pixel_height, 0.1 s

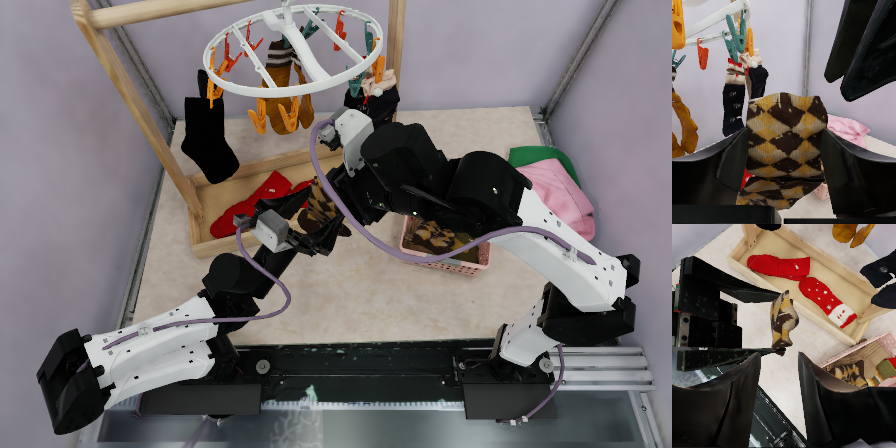R -4 552 354, -61 57 55, 66 -2 75, 40. L -46 613 381, 61 -40 68, 75 0 -66, 72. Camera 955, -4 88 48, 100 4 0

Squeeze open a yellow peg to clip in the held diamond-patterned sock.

R347195407501500502499 L324202343500500500490
